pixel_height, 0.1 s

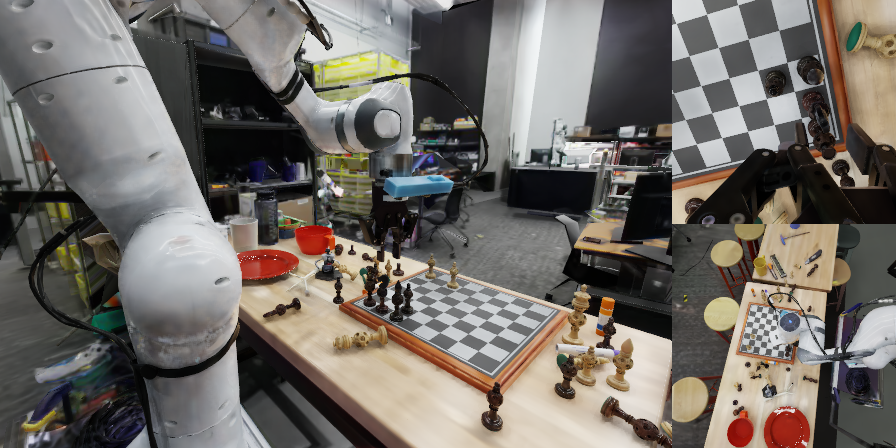R 114 236 669, 2 100 -3, -90 1 -43, 34. Camera 391, 0 24 97, 100 0 0

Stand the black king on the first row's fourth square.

R401247184496500500517
